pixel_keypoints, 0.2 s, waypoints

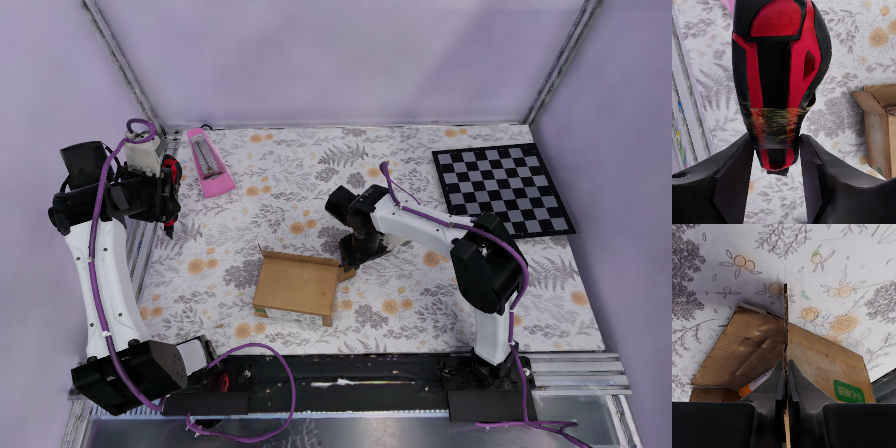R 32 102 964, 0 50 87, 42 79 -45, 3. L -341 -41 815, 19 -24 95, 97 19 -14, 33. Camera 958, -1 -51 -86

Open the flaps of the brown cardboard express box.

R515529502512561499515568502 L292490500342472501322467499
